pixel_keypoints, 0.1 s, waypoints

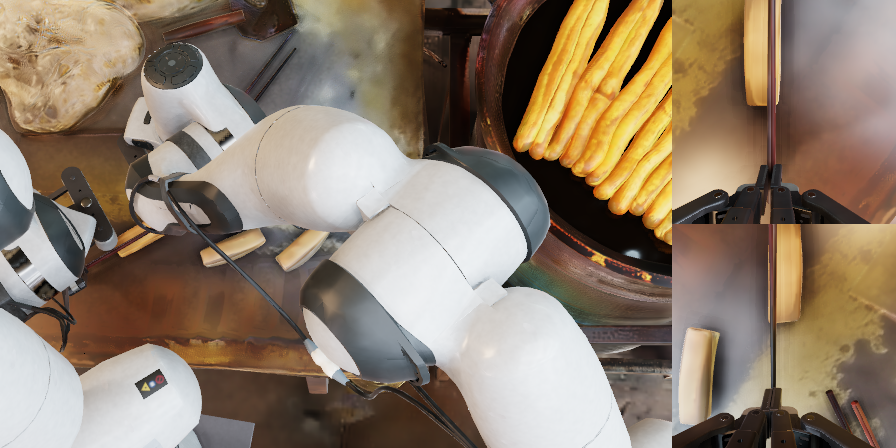R -190 -48 1268, -2 37 93, -52 -80 31, 3. L -384 67 1240, 6 33 94, 53 79 -31, 7. Camera 1228, 0 -33 -95

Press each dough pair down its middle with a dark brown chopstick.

R364399509378457509373443508 L210525503244569504238552502
